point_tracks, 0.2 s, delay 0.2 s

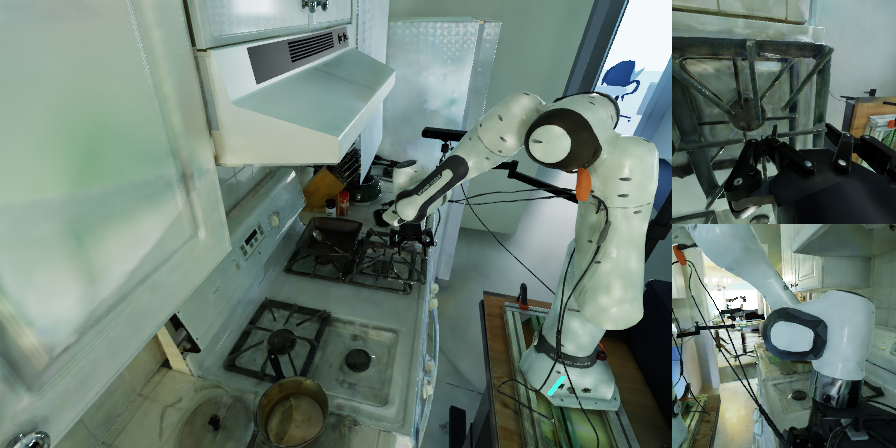R 267 108 1188, 18 84 51, 95 -2 -30, 84. Camera 803, 0 -84 -54
0: (410.3, 225.9, 1.127)
1: (397.5, 254.7, 1.203)
2: (428.0, 255.0, 1.172)

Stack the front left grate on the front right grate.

0: (410.1, 225.6, 1.136)
1: (402.9, 254.8, 1.203)
2: (421.5, 255.0, 1.185)
